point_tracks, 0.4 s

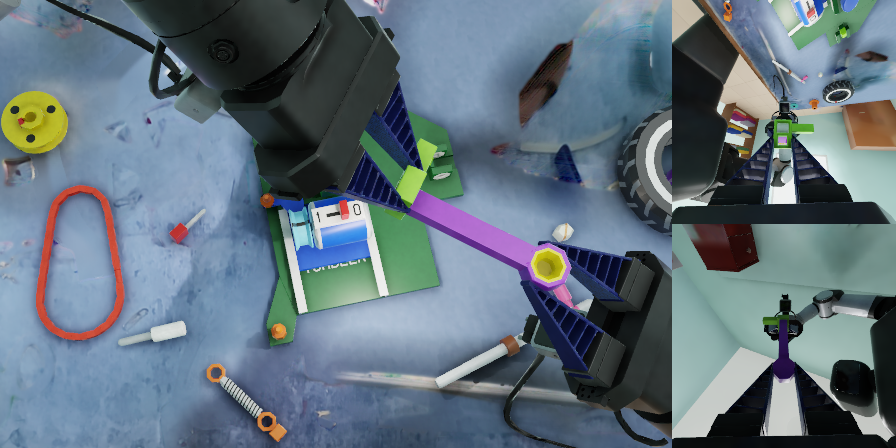R 143 31 552, -77 -53 -35, -45 84 -29, 30. L 46 -25 538, 51 51 69, 41 -85 33, 25. Camera 858, 3 -27 -96
0: (650.6, 351.0, 0.593)
1: (554.6, 238.6, 0.559)
2: (527.4, 300.4, 0.544)
10: (310.0, 72.5, 0.455)
11: (415.8, 159.3, 0.546)
12: (390.7, 214.7, 0.530)

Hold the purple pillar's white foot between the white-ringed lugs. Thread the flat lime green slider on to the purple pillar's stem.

0: (649.6, 351.1, 0.594)
1: (545.5, 257.0, 0.555)
2: (534.7, 281.7, 0.549)
10: (360.5, 96.0, 0.450)
11: (453.2, 196.1, 0.536)
12: (442.2, 221.0, 0.529)
